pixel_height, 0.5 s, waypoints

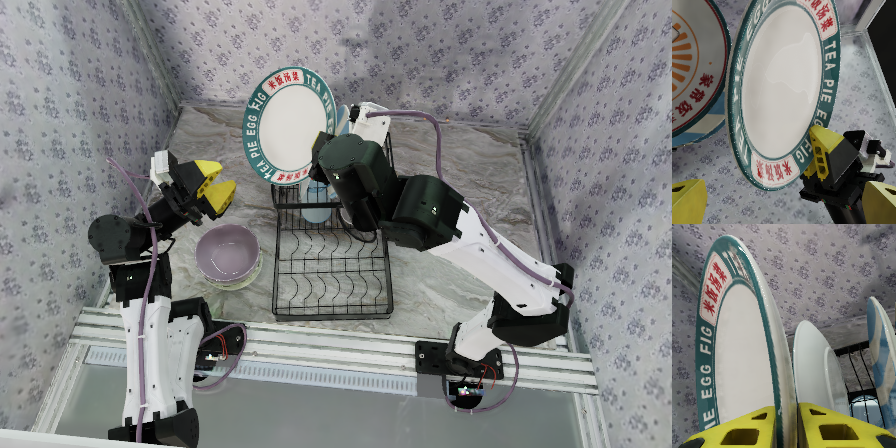R -4 479 426, -30 28 91, 86 50 13, 7. L -186 540 393, 80 -20 56, -8 -97 -23, 66. Camera 947, 1 87 49, 100 -1 0

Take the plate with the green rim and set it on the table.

R331134484503499508493 L223178407500500500501
